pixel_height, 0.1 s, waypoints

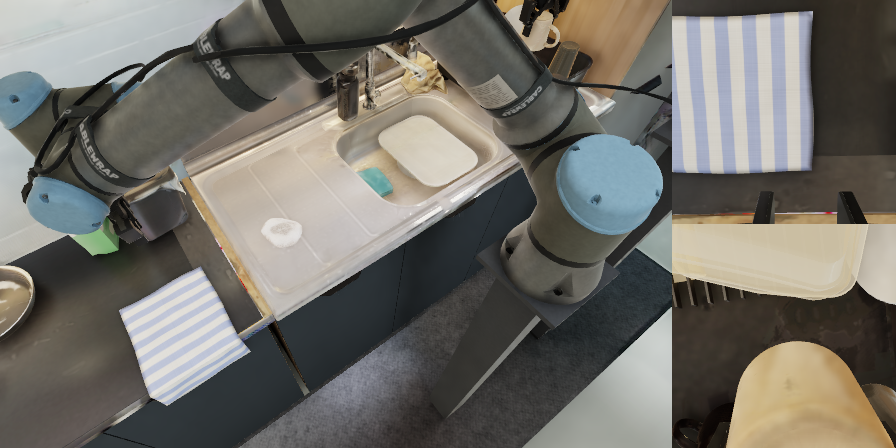R 538 604 1104, 1 100 0, 92 -1 40, 72. L -418 587 427, 0 100 0, -55 0 84, 36. Camera 800, -5 80 59, 100 6 0

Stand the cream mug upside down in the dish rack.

R532042160500500501460 L142248167500499500499
